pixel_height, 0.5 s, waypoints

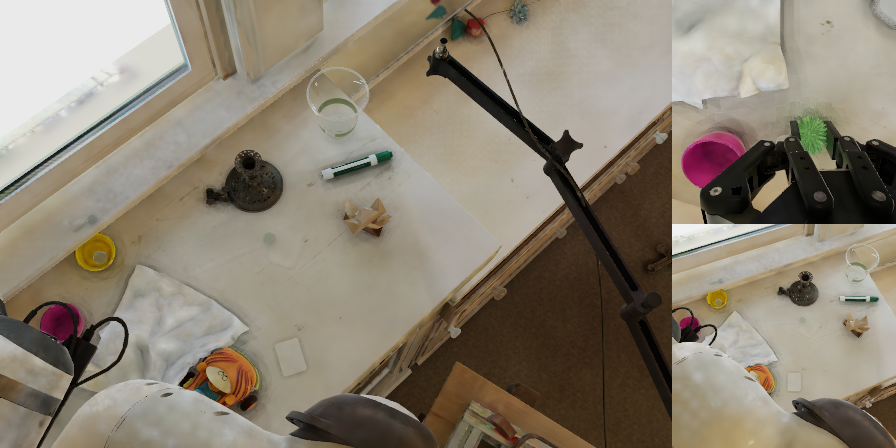R -412 992 138, 0 100 -1, -40 -1 -92, 29. Camera 1228, 0 93 37, 100 0 0

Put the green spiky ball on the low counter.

R041388241501500501471
